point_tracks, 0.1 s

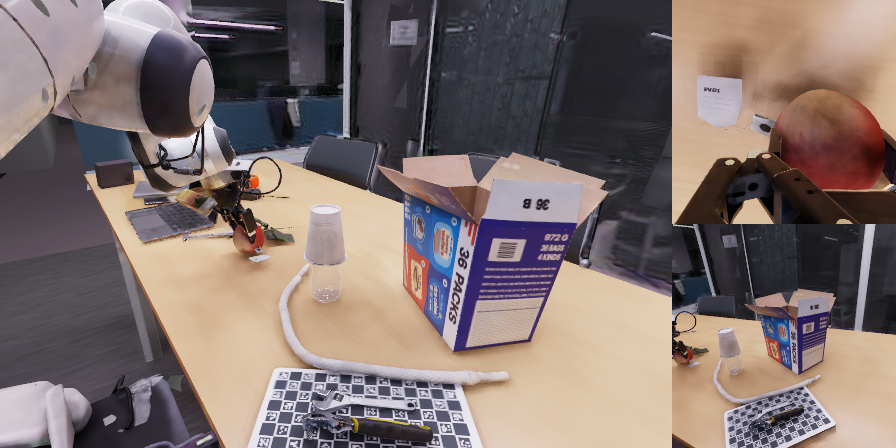R -242 36 963, 23 83 50, -70 -22 68, 70. Camera 454, 0 -92 -38
0: (228.8, 198.8, 0.902)
1: (255.0, 241.7, 0.932)
2: (237.4, 233.6, 0.993)

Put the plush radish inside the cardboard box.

0: (225.4, 189.6, 0.885)
1: (247.7, 232.3, 0.926)
2: (237.9, 228.2, 0.960)
